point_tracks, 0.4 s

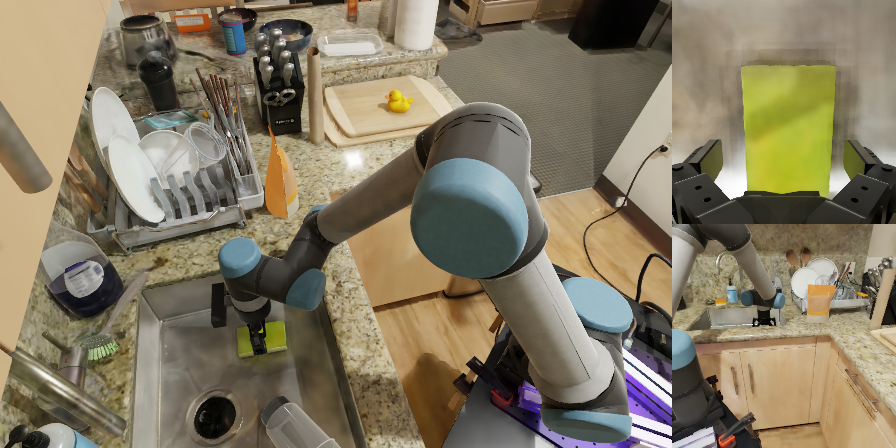R -174 253 941, 0 68 73, -19 -72 67, 85. Camera 754, 0 -68 -74
0: (252.9, 305.5, 0.854)
1: (262.4, 354.3, 0.906)
2: (259.6, 313.6, 0.976)

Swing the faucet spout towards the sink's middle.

0: (245.7, 290.9, 0.735)
1: (252.7, 348.2, 0.788)
2: (250.9, 301.9, 0.857)
